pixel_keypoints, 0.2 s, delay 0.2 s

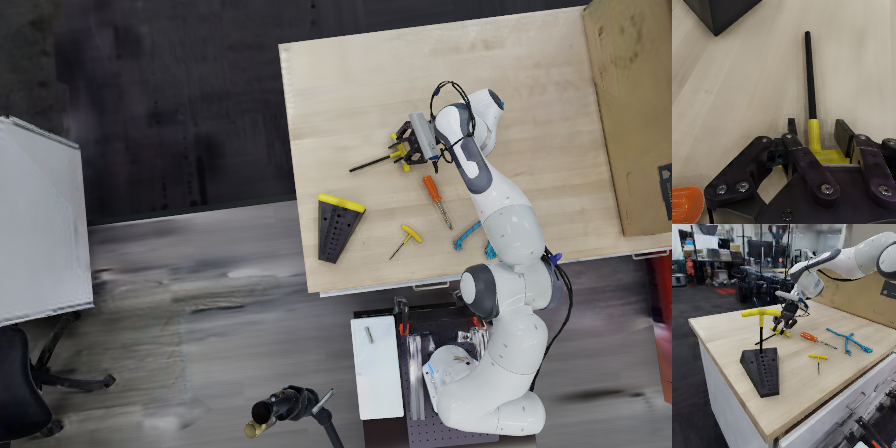R 188 -223 1269, -66 29 70, -34 -94 7, 45. Camera 1271, 0 -7 -100

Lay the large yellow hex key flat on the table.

R597378431574418449566393448
